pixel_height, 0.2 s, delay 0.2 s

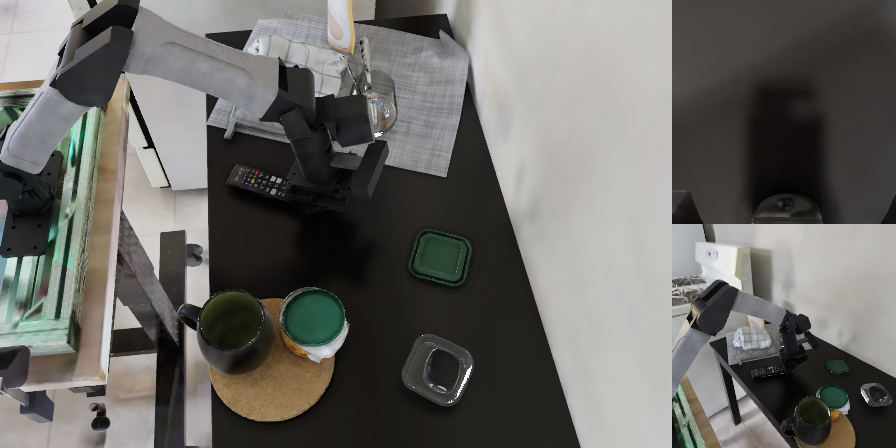R -45 865 561, 21 97 -8, -35 0 -94, 41. Camera 880, 0 86 51, 100 0 0

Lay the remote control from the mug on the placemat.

R310199017500500499499
